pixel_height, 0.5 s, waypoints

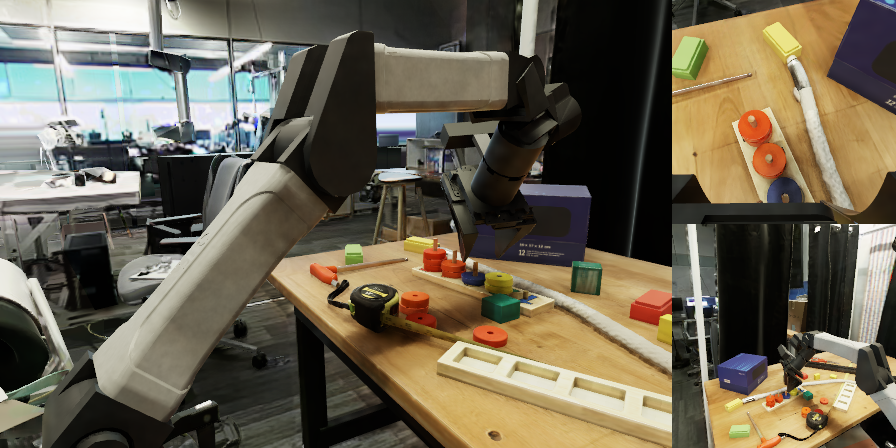R 206 174 609, -7 73 68, 99 -5 15, 50. Camera 234, 0 20 98, 100 2 0

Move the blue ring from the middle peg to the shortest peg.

R476275025497499508499
